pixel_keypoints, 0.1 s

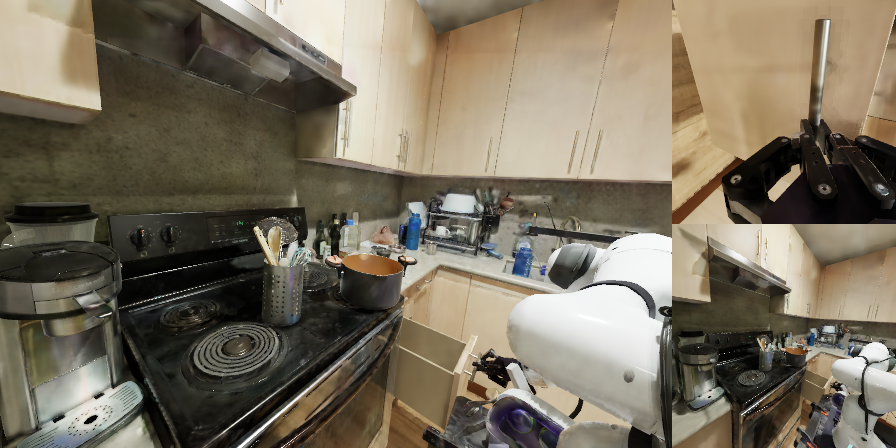R 554 560 934, -60 36 72, -34 -92 17, 13. Camera 967, 6 -98 -17

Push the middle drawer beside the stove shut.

R657705536627705534624697532
